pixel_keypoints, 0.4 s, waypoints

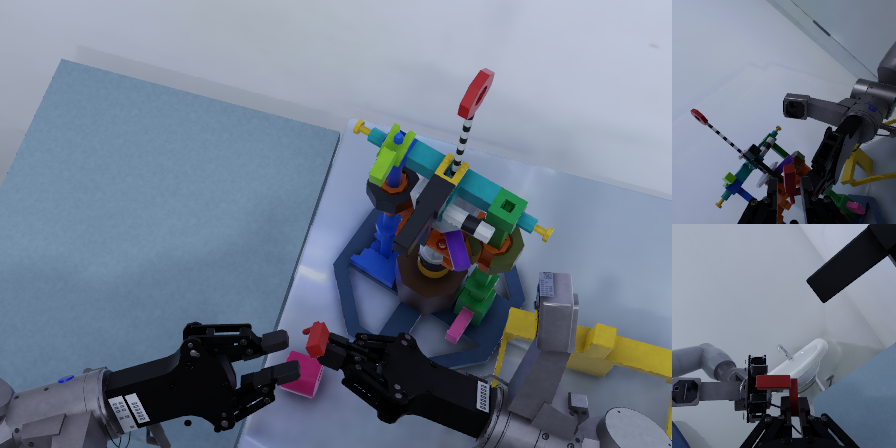R -3 104 876, -92 -38 -6, 13 -46 88, 7. L -45 105 841, 96 -28 -10, 29 86 43, 21. Camera 1031, 0 -41 -91

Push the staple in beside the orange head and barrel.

R637756480495699505500678497 L271701519420718529410666512
